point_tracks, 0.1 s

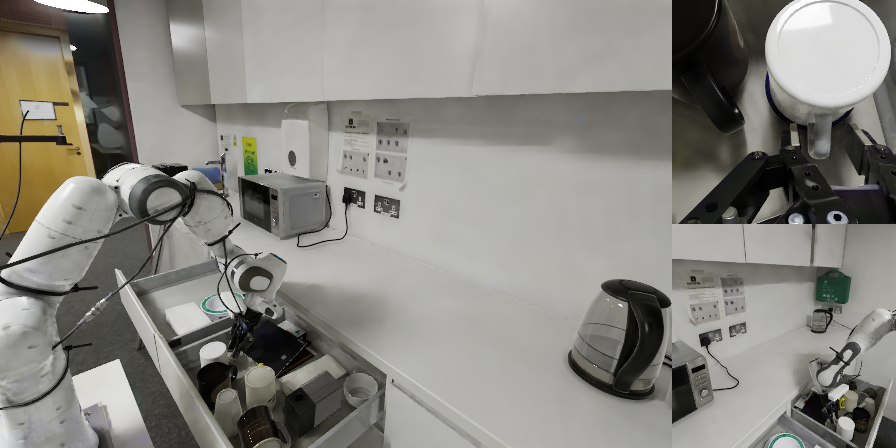R -336 415 1067, -45 89 1, -54 -28 80, 39. Camera 580, 2 -95 -31
0: (249.1, 318.9, 1.066)
1: (235.3, 357.2, 1.043)
2: (230.2, 346.7, 1.090)

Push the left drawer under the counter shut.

0: (247.8, 295.3, 1.041)
1: (234.3, 334.2, 1.018)
2: (229.1, 324.6, 1.065)
